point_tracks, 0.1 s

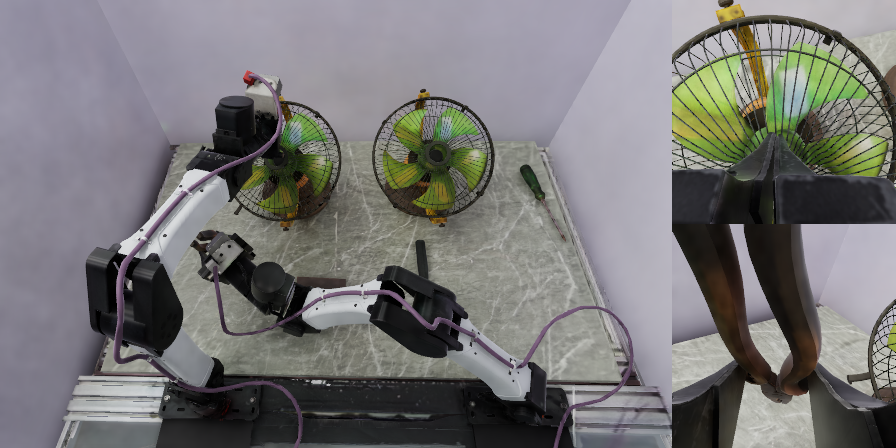R -257 40 815, -76 -62 20, 65 -74 18, 45. L -126 -191 858, 26 -56 79, 96 20 -18, 0. Camera 872, -3 -57 -82
0: (252.6, 281.5, 0.791)
1: (199.3, 255.5, 0.809)
2: (221.8, 231.7, 0.821)
10: (254.0, 159.1, 0.763)
11: (282.0, 136.1, 0.856)
12: (273.3, 134.6, 0.859)

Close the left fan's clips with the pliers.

0: (251.8, 273.4, 0.783)
1: (205.8, 241.4, 0.811)
2: (211.1, 233.5, 0.808)
10: (254.2, 163.0, 0.780)
11: (281.4, 143.2, 0.877)
12: (273.0, 141.7, 0.881)
